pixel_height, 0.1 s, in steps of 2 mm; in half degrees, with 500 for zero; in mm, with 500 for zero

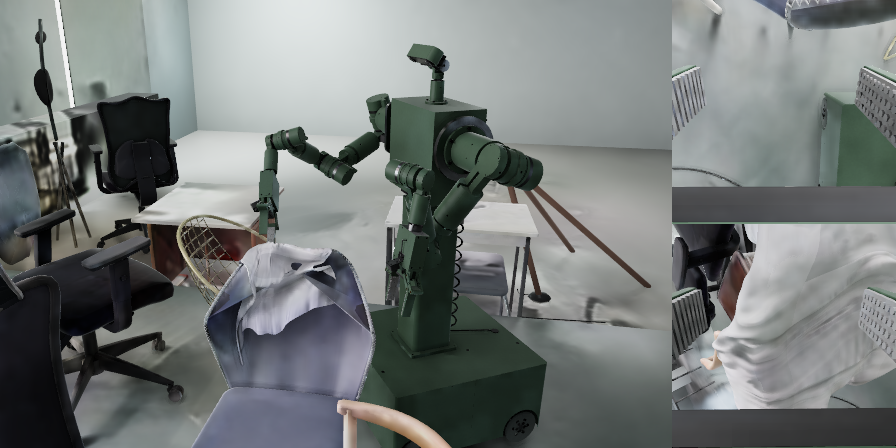R -199 640 1603, 1 68 -73, 12 73 68, 85. L 158 737 1382, -17 98 -7, -34 1 94, 85. Camera 1475, 0 34 94, 100 0 0

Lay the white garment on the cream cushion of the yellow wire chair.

R267243416500500500500
